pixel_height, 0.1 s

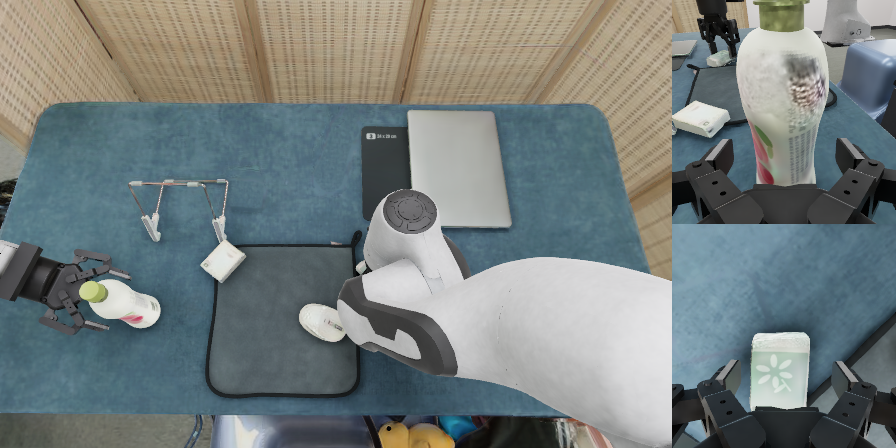R 98 815 204, -1 100 -1, -74 -2 -67, 76. L -388 762 141, 90 36 -24, -26 1 -97, 85. Camera 845, 2 93 36, 100 -2 0

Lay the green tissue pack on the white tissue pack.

R376273019502501499499 L089295107498499500500
